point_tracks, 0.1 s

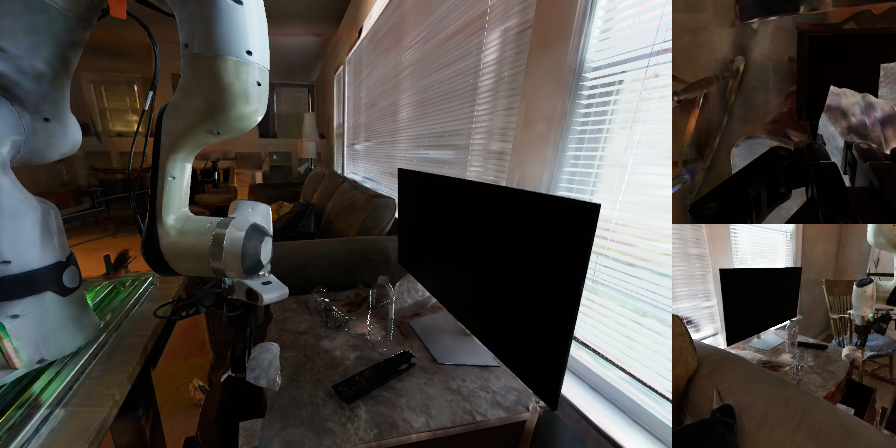R -187 304 532, -7 100 3, -19 -5 98, 15. Camera 509, 1 -96 -27
0: (244.4, 318.0, 0.528)
1: (239.8, 383.6, 0.515)
2: (242.4, 372.9, 0.549)

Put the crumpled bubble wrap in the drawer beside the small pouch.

0: (225.3, 324.2, 0.530)
1: (221.2, 387.6, 0.522)
2: (221.8, 381.5, 0.542)
